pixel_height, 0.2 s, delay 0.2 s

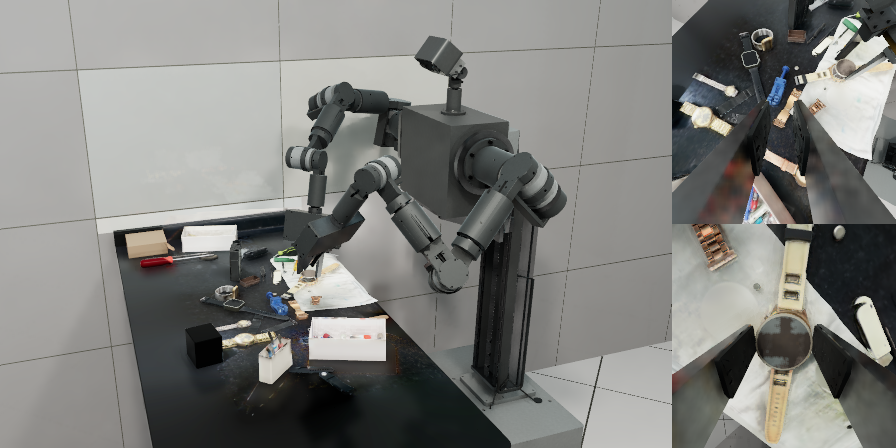R -73 775 1753, -10 97 -21, -90 0 43, 47. L -67 661 1549, -44 80 41, 67 -1 74, 17. Camera 811, 0 34 94, 100 0 0

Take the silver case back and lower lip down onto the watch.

R309271035500500500494 L308262150500500500499
